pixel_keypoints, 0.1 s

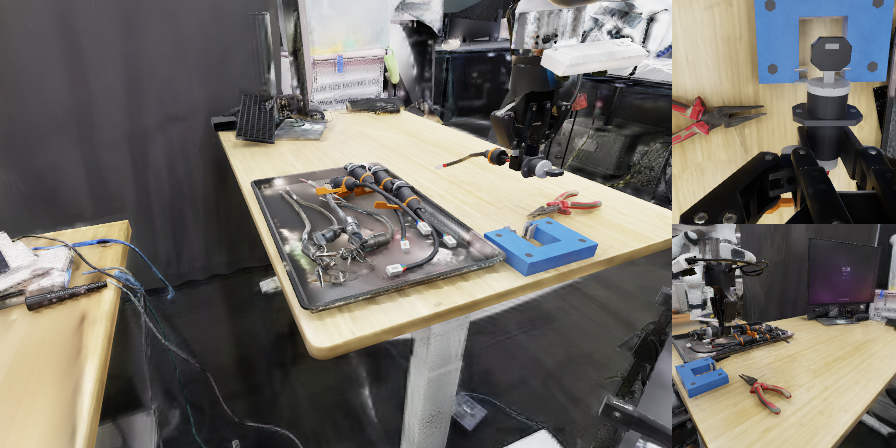R 310 -104 620, 8 88 46, -94 21 -25, 27. Camera 346, -3 -88 -48

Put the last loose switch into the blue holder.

R698312490689424488679427497
